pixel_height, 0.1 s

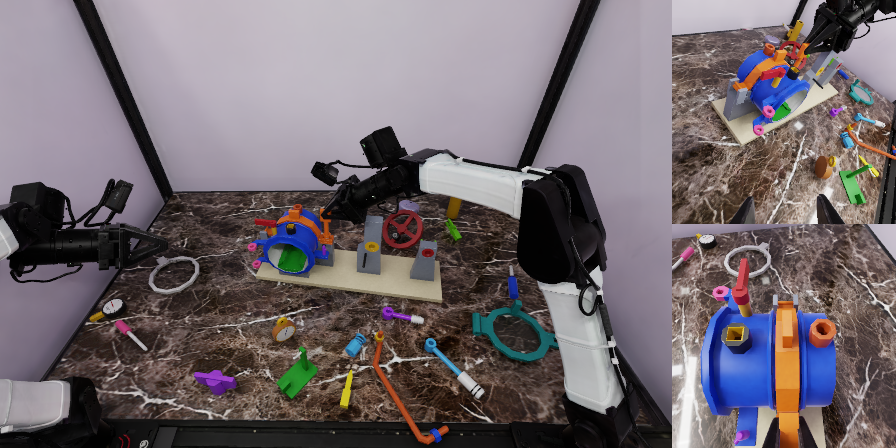R -30 457 579, -80 58 16, 19 0 98, 9. L -337 414 442, 83 37 41, 54 -42 -73, 38. Camera 634, -1 65 76, 100 2 0

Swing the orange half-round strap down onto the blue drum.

R329216166499500499491 L159244220500500500501
